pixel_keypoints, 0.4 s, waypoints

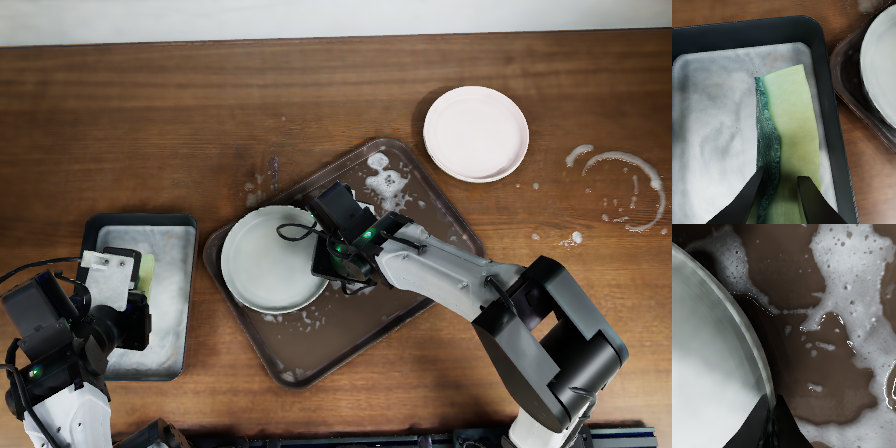R -6 67 906, -29 18 94, 94 22 25, 4. L -286 106 798, 8 -27 96, 99 10 -5, 17. Camera 894, 0 -35 -93

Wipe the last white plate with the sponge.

R520546500491559501502563500 L255672493304614494290612493
